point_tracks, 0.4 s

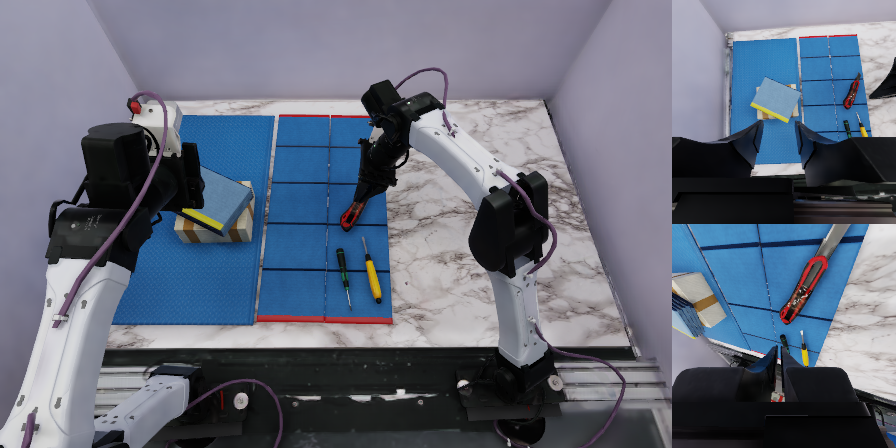R 53 -66 871, -35 39 85, 93 23 28, 4. L -258 -72 677, 3 -47 88, 100 4 -1, 48. Camera 851, 0 -49 -87
0: (386.3, 164.9, 0.769)
1: (355.7, 192.2, 0.867)
2: (365.7, 194.9, 0.874)
10: (151.3, 213.0, 0.571)
11: (202.3, 182.1, 0.677)
12: (161.9, 180.4, 0.677)

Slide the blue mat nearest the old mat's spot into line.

0: (400.7, 169.4, 0.800)
1: (376.0, 200.9, 0.899)
2: (384.5, 202.1, 0.903)
10: (151.2, 212.9, 0.571)
11: (202.4, 182.0, 0.677)
12: (161.8, 180.4, 0.677)
